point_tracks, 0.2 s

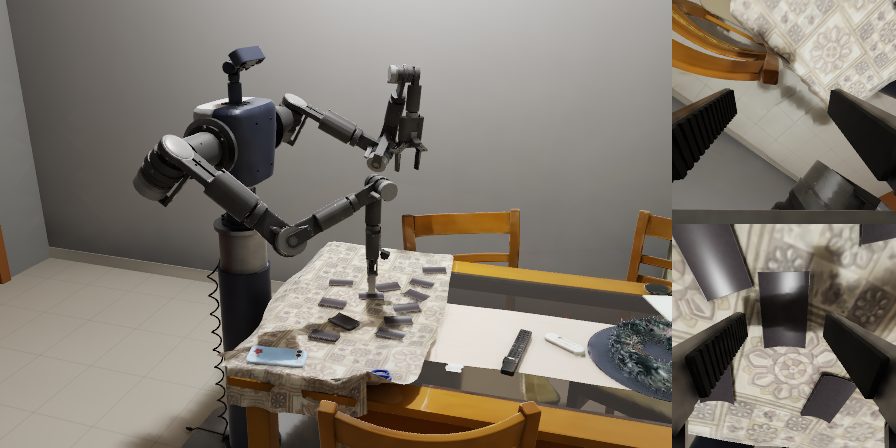R 110 194 1894, 0 94 35, -1 35 -94, 64. L 252 -192 2162, -5 94 35, -89 12 -45, 75. Camera 869, 0 -94 -34
0: (372.2, 250.7, 1.852)
1: (370.7, 280.2, 1.933)
2: (371.7, 292.2, 1.855)
10: (409.8, 137.1, 2.120)
11: (395.5, 171.3, 2.140)
12: (417.6, 169.2, 2.183)

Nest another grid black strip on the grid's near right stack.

0: (372.5, 250.1, 1.853)
1: (370.8, 279.5, 1.936)
2: (372.1, 291.7, 1.855)
10: (409.8, 137.0, 2.120)
11: (395.5, 171.2, 2.141)
12: (417.6, 169.2, 2.183)
